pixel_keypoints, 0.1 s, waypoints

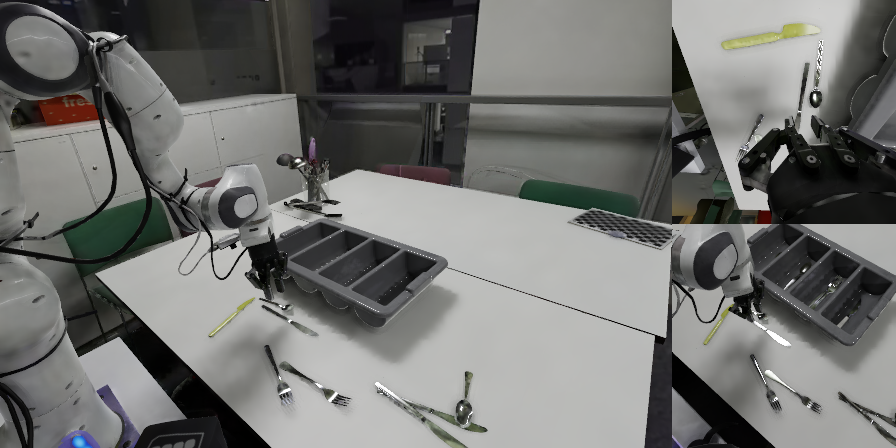R -161 179 929, 18 93 33, 57 -37 73, 35. Camera 639, -6 -91 -42

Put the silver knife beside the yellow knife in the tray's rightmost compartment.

R432548500438616502451602494
